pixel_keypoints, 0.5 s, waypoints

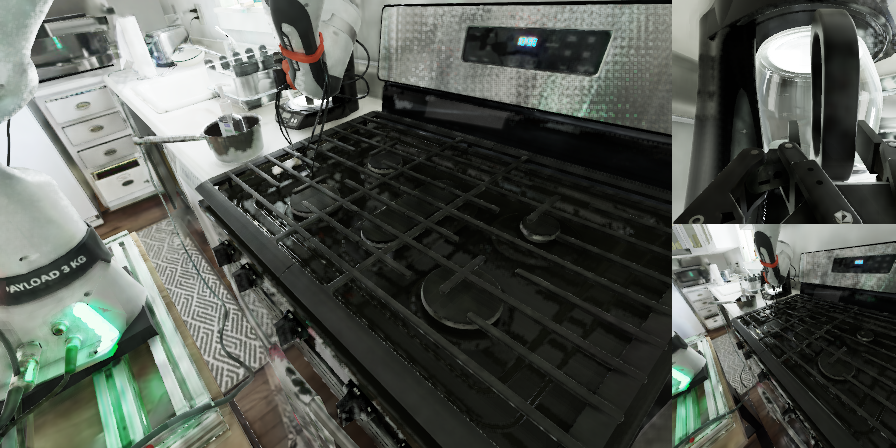R -81 -415 918, 3 -7 100, -99 13 4, 45. Camera 377, -13 -79 -60

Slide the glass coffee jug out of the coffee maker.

R465246516484271514457277514
